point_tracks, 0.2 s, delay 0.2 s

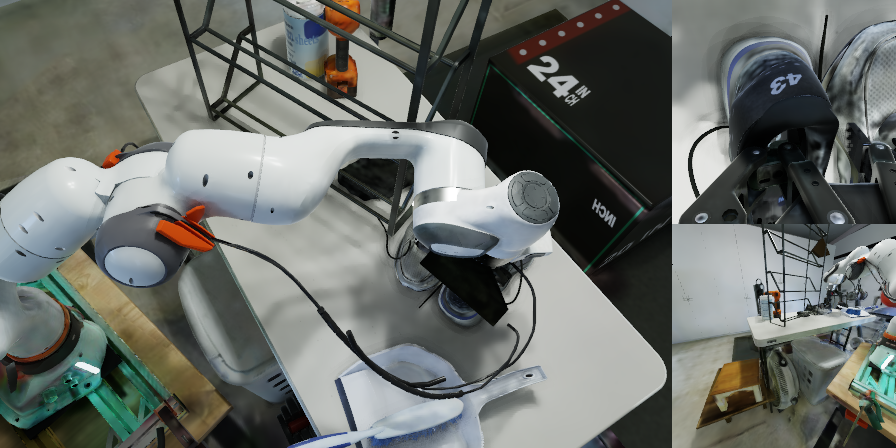R 232 81 959, -3 34 94, -74 -64 21, 42. Camera 947, 0 -51 -86
0: (480.7, 248.9, 0.847)
1: (474.9, 279.2, 0.953)
2: (448.4, 257.0, 0.966)

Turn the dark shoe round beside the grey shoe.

0: (481.4, 249.5, 0.850)
1: (476.6, 279.0, 0.956)
2: (449.9, 257.5, 0.969)
